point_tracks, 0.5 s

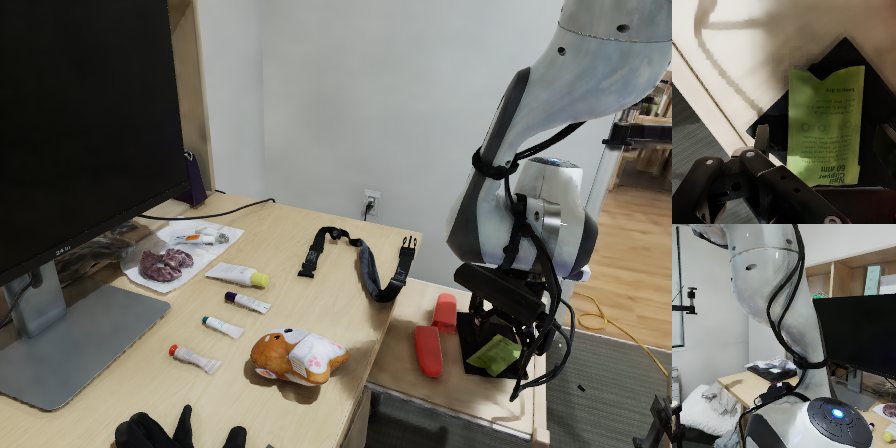R 287 217 808, -6 88 46, -62 -39 68, 77. Camera 519, 5 -88 -46
0: (517.4, 292.5, 0.752)
1: (526.0, 365.4, 0.775)
2: (478.1, 333.4, 0.841)

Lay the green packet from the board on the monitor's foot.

0: (513.8, 298.3, 0.766)
1: (522.4, 369.6, 0.789)
2: (475.7, 338.1, 0.854)
